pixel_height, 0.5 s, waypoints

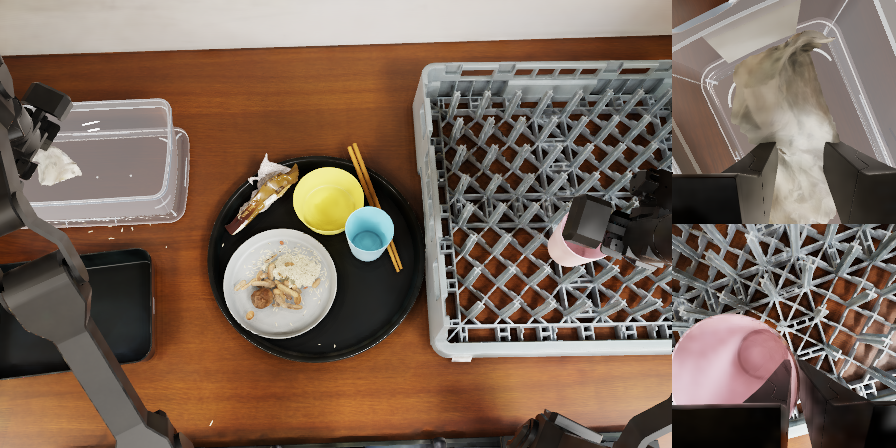R 380 726 262, -3 95 32, 95 14 -30, 3. L -485 794 430, -26 96 15, 36 -5 93, 23. Camera 905, 0 93 37, 100 0 0

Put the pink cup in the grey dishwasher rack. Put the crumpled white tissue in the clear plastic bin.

R611241179500500500497 L046171064496499498477
